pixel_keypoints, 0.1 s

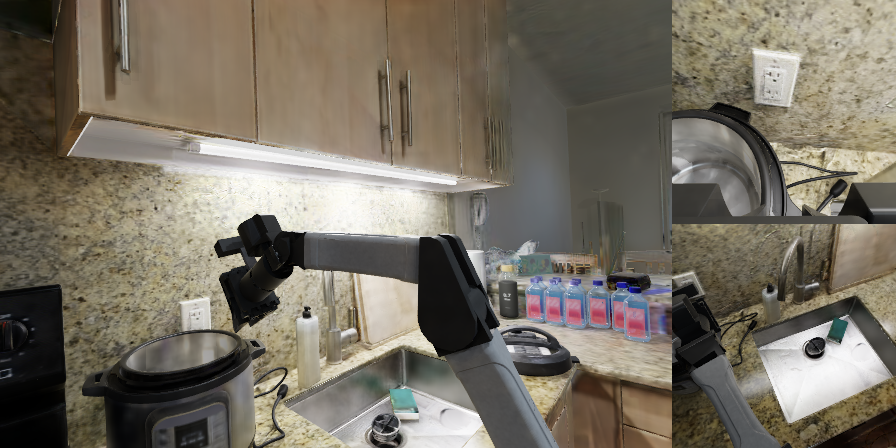R -185 204 658, -57 53 63, 68 -14 72, 31. Camera 576, -4 -100 1

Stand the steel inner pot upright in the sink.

R431609498392647498416631504
